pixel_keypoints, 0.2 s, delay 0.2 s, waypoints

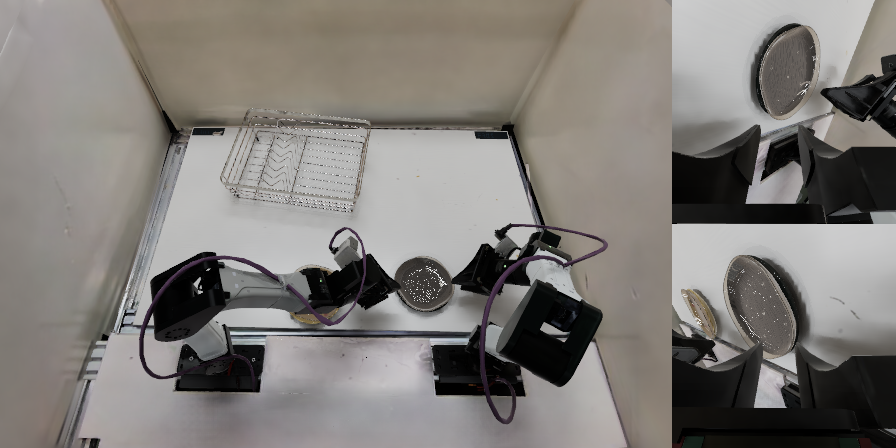R 318 145 933, -53 4 85, 74 50 44, 33. L 128 158 894, 60 -8 80, 62 -58 -53, 42. Camera 943, -1 -51 -86

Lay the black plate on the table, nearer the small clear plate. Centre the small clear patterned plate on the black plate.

R681582443627568446642585452 L526615501562586498543607503
